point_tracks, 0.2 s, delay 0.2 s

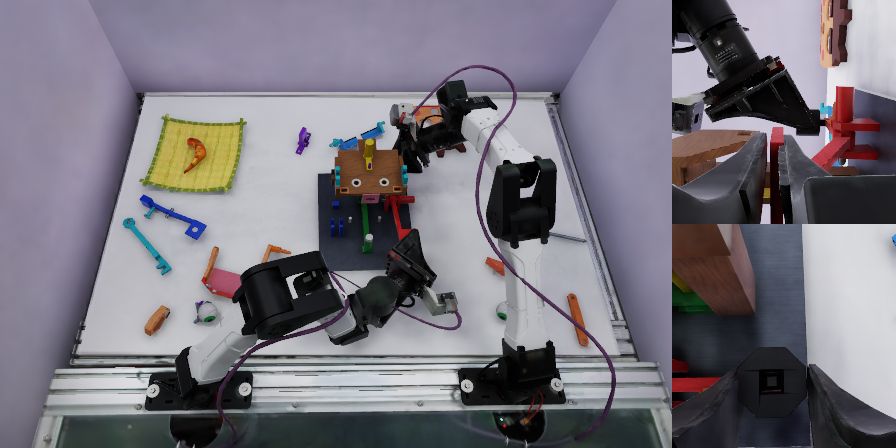R 130 -142 1089, -87 26 41, -2 -86 50, 32. L 164 29 961, 65 -66 38, 1 50 87, 9. Camera 954, 1 -49 -87
0: (441.2, 146.7, 1.040)
1: (392.6, 172.5, 1.076)
2: (390.8, 154.7, 1.102)
10: (379.6, 279.3, 0.916)
11: (414.2, 241.6, 0.974)
12: (416.1, 234.8, 0.949)

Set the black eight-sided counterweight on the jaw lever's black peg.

0: (439.8, 149.2, 1.049)
1: (391.1, 169.3, 1.093)
2: (390.4, 162.5, 1.103)
10: (379.6, 279.3, 0.917)
11: (414.2, 241.6, 0.974)
12: (416.1, 234.9, 0.949)
